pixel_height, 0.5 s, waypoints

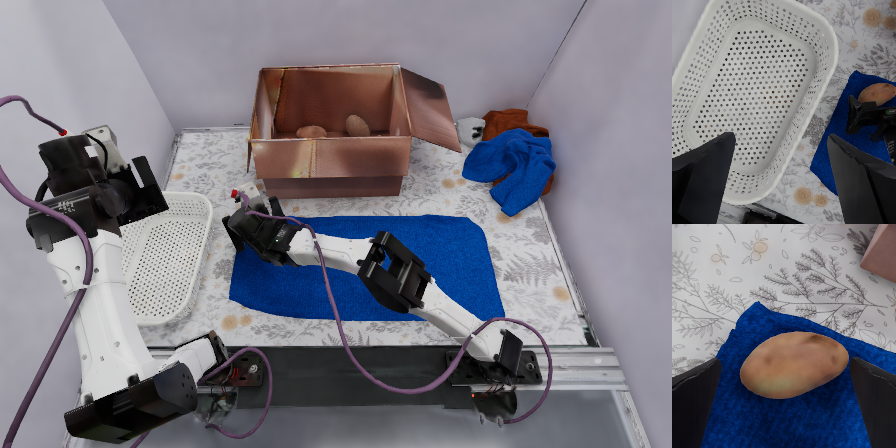R -234 814 485, -41 51 76, 88 0 47, 92. L -389 549 374, -29 68 68, 92 0 39, 69. Camera 852, -2 86 51, 100 2 0

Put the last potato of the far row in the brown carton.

R257226026500498499501 L139207303500500500501
